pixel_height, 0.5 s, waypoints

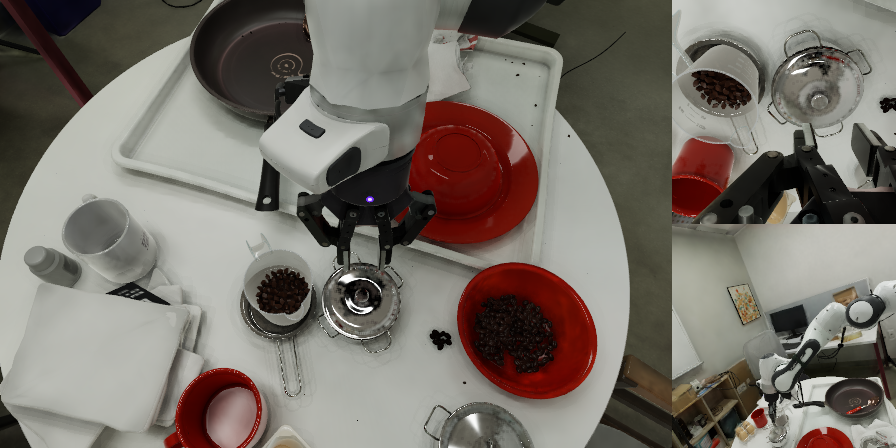R 26 446 186, 1 96 -26, 100 -1 0, 34. Camera 584, -1 89 45, 100 1 0

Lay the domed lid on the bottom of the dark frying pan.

R362294065500500501501
